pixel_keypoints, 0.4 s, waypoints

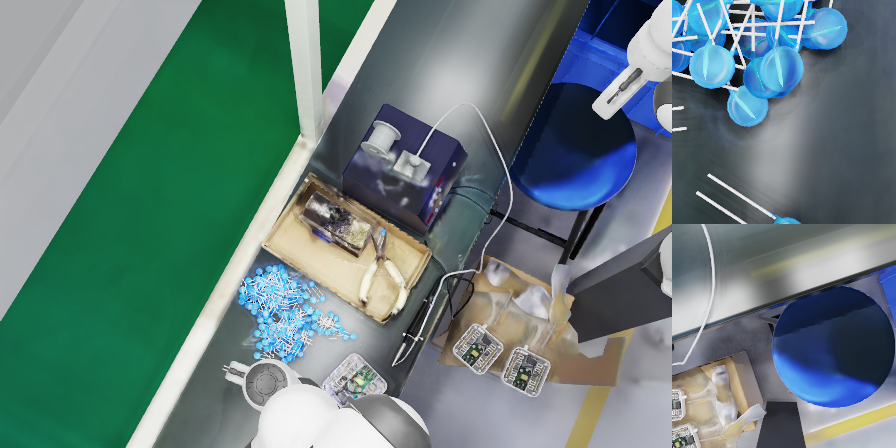R 503 -237 1267, 0 25 97, 72 -68 17, 78. L -110 325 1442, 0 25 97, 93 35 -9, 29. Camera 1489, 0 -25 -97

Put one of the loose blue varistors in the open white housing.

L439742500459748501431742499
